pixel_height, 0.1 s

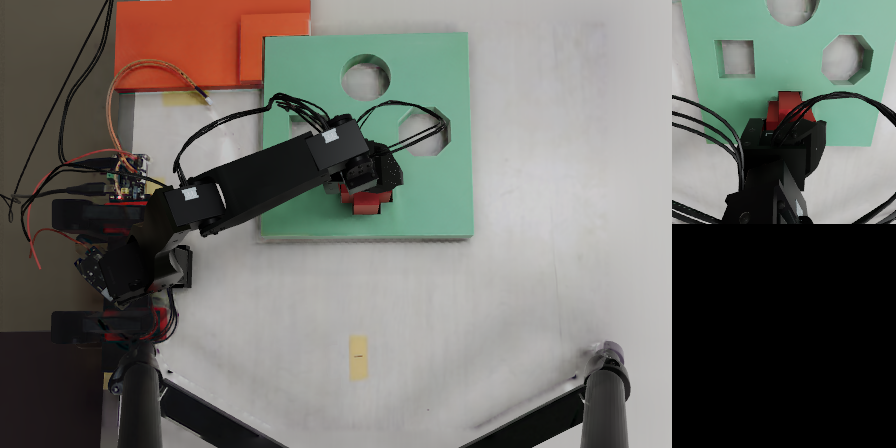R -10 488 110, -1 100 -1, 100 1 1, 40. Camera 542, -6 99 15, 100 6 0

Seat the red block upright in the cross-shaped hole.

R359180052500500500460
